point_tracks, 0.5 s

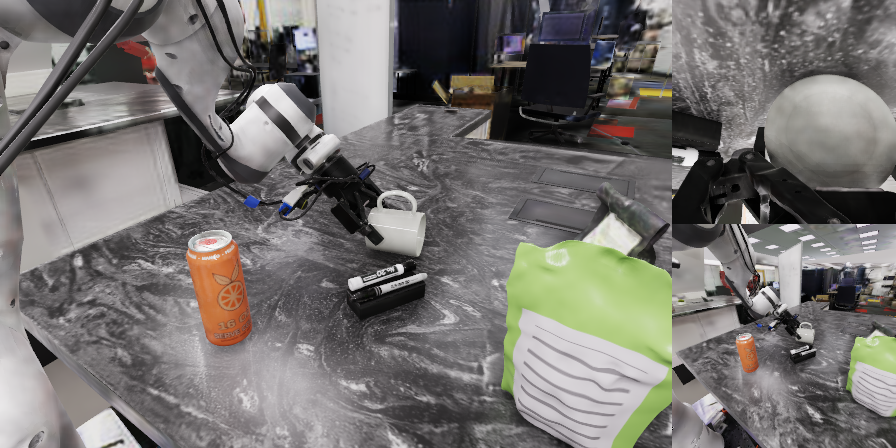R 95 13 757, 68 74 4, 42 -43 80, 82. Camera 402, -4 -89 -46
0: (343.3, 184.4, 0.752)
1: (376.7, 243.3, 0.717)
2: (393.7, 219.5, 0.798)

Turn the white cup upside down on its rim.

0: (349.5, 167.7, 0.732)
1: (380.6, 227.1, 0.723)
2: (390.9, 213.4, 0.772)
